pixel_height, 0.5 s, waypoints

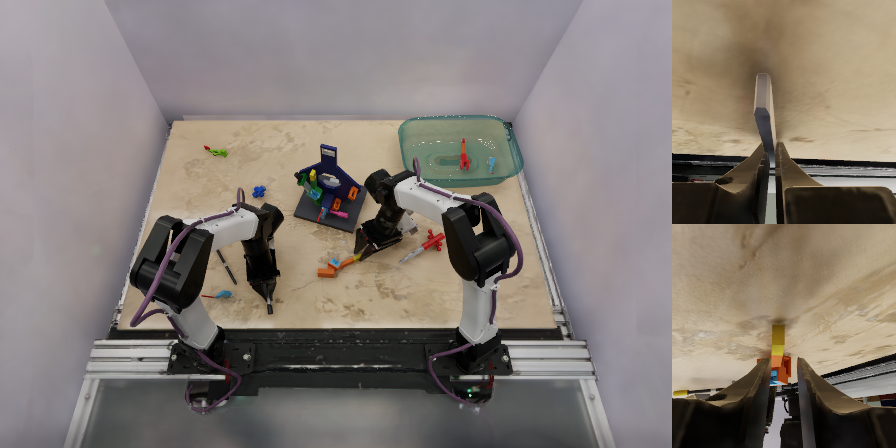R 72 916 419, -23 95 -20, 51 -6 -86, 24. L -172 939 310, 6 96 -28, 98 0 20, 6. Camera 954, 0 87 48, 100 0 0

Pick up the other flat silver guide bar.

R362253037500500500499 L267292037500500500494
